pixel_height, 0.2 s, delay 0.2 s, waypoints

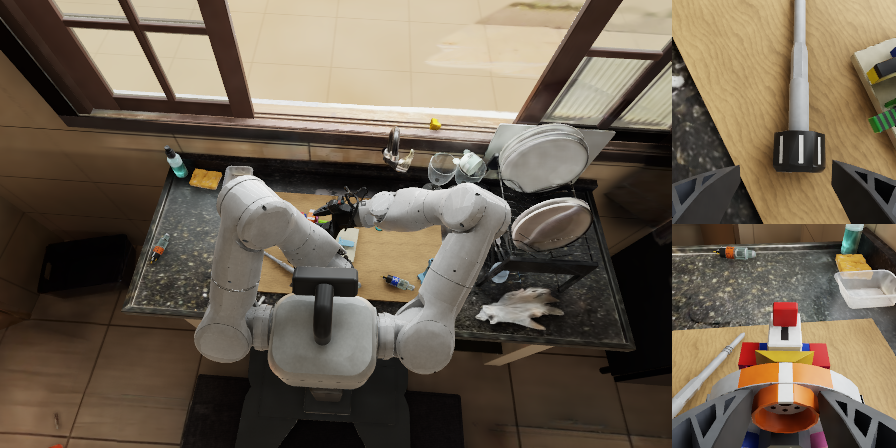R -53 1055 570, -85 50 16, 18 0 98, 34. L -92 1114 411, -32 92 23, 53 -3 85, 62. Camera 1209, 1 88 47, 100 -1 0

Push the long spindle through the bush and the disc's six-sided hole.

R315221153500500500466 L302277088499501502501
